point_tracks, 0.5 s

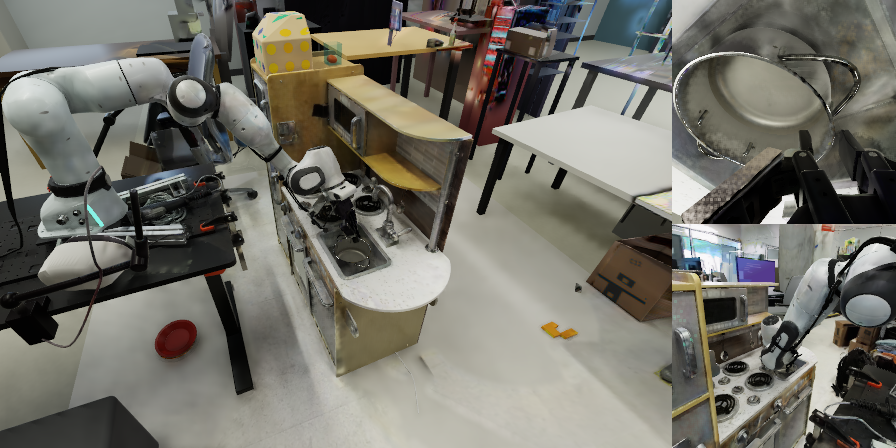R 72 48 1189, 38 86 34, 22 -44 87, 28. Camera 786, -1 -78 -63
0: (343.6, 208.1, 1.148)
1: (355.0, 240.7, 1.168)
2: (357.2, 234.4, 1.210)

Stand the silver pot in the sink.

0: (326.5, 178.8, 1.074)
1: (339.0, 214.1, 1.094)
2: (341.9, 208.2, 1.136)
